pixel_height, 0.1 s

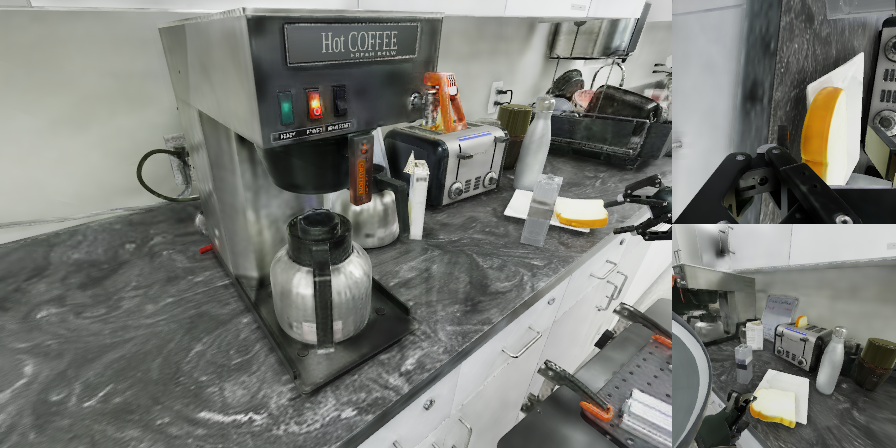R 612 367 668, -67 54 51, -40 -84 37, 60. Camera 418, -1 48 88, 100 3 0

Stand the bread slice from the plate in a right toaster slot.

R616217049503506497499
